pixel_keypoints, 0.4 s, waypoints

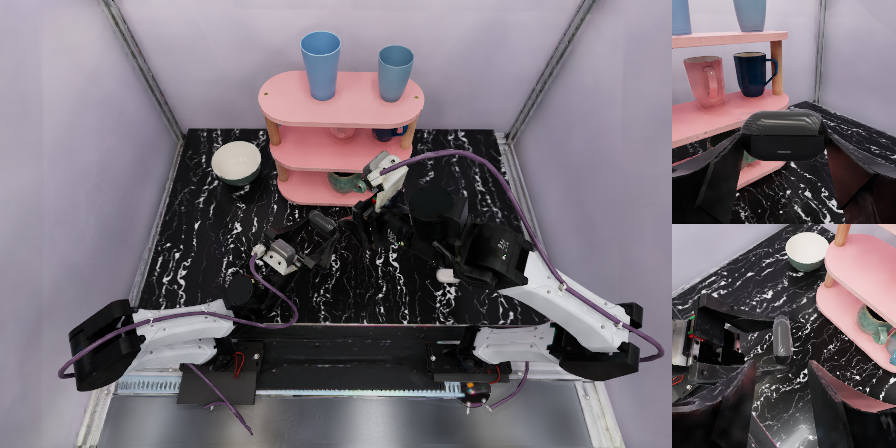R 30 -18 655, -72 -40 57, 67 -63 40, 43. L -33 9 776, 57 -82 0, 78 54 -30, 68. Camera 973, -1 -50 -87

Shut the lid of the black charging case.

R577534519512512531536476527 L468566565492509660474505640
